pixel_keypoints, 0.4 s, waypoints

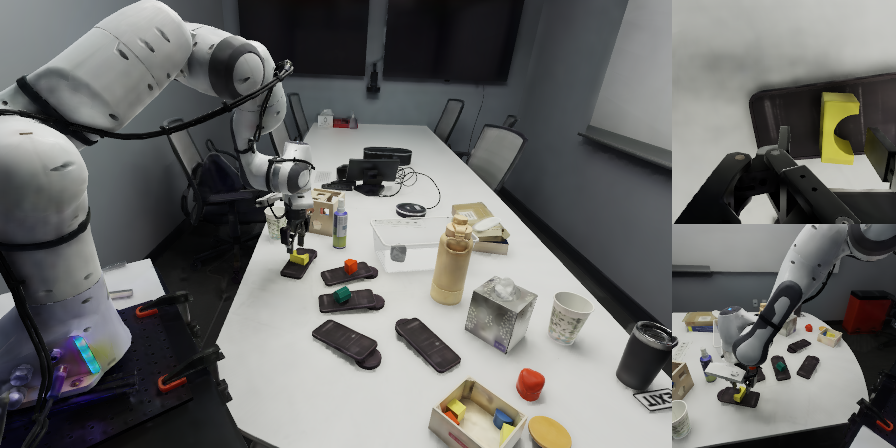R -133 78 1176, -7 90 42, 45 -35 82, 59. Camera 653, 3 -90 -43

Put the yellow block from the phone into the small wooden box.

R461486505454544503469527508
